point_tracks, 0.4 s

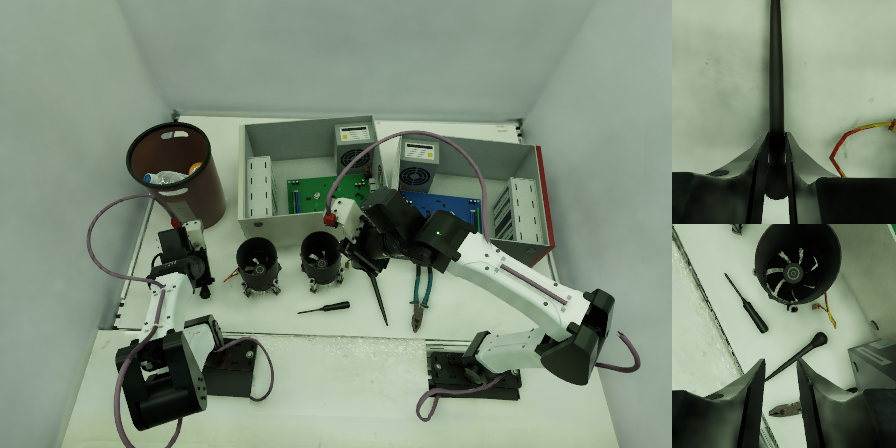R 45 71 827, -58 15 80, 40 -80 44, 25. L -340 136 1021, -11 -1 99, 98 -17 11, 12. Camera 990, 0 -48 -88
0: (398.4, 252.9, 0.731)
1: (353.4, 267.5, 0.817)
2: (361.5, 249.1, 0.837)
10: (191.8, 284.3, 0.902)
11: (209.7, 275.8, 1.023)
12: (197.1, 278.1, 1.019)

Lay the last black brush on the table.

0: (398.5, 252.9, 0.731)
1: (353.4, 267.5, 0.817)
2: (361.7, 248.9, 0.837)
10: (192.4, 285.5, 0.905)
11: (208.1, 277.1, 1.025)
12: (200.2, 278.6, 1.023)
